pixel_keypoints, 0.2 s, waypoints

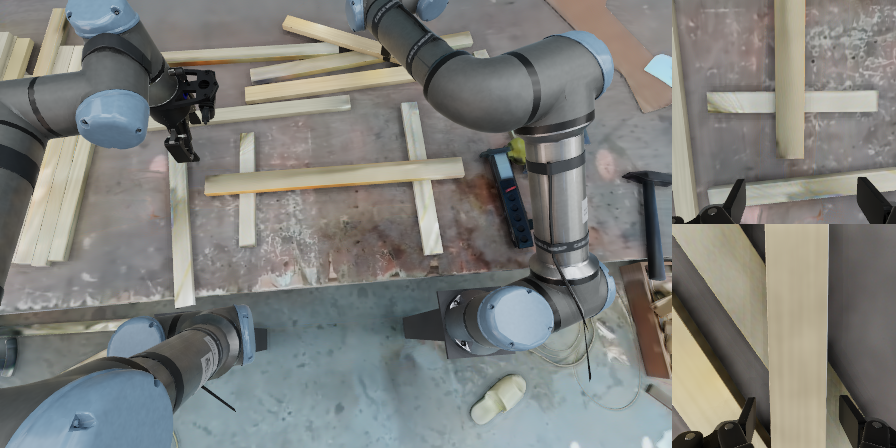R 165 -530 1063, 2 30 95, 37 -89 27, 68. L -295 -174 735, 1 30 95, 8 95 -30, 87. Camera 895, -1 -30 -95

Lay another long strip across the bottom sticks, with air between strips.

R559193505550256507557231501 L335325500360413499362343501
